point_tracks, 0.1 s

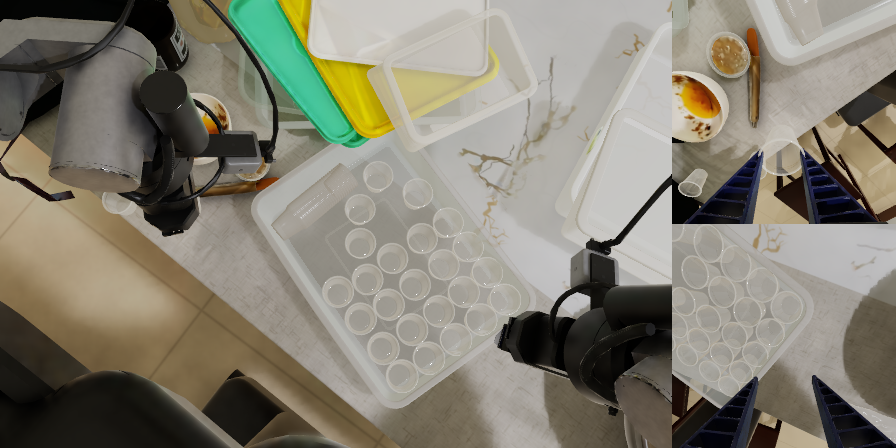R 222 146 689, -17 7 98, 94 32 14, 55. L -192 -28 722, 0 23 97, 22 95 -22, 39. Camera 821, 0 -22 -97
0: (580.2, 362.2, 0.571)
1: (493.1, 336.3, 0.683)
2: (549.1, 354.9, 0.694)
10: (153.0, 171.7, 0.605)
11: (186.8, 223.9, 0.715)
12: (179.3, 179.9, 0.728)

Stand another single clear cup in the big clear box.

0: (580.1, 362.3, 0.571)
1: (492.7, 336.3, 0.683)
2: (549.4, 355.0, 0.694)
10: (149.0, 166.8, 0.591)
11: (183.9, 219.4, 0.701)
12: (176.8, 176.6, 0.714)
